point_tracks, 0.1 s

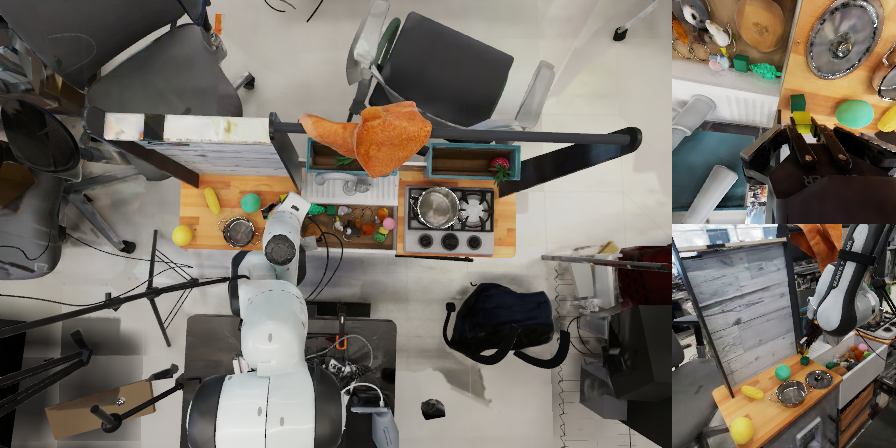R -156 -72 1058, -10 -38 92, -98 20 -2, 30. Camera 1123, 1 -5 -100
0: (284.4, 214.8, 0.948)
1: (293.9, 199.4, 1.059)
2: (278.2, 202.5, 1.058)

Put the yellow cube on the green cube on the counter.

0: (286.4, 215.1, 0.958)
1: (290.0, 200.8, 1.068)
2: (283.8, 202.4, 1.068)
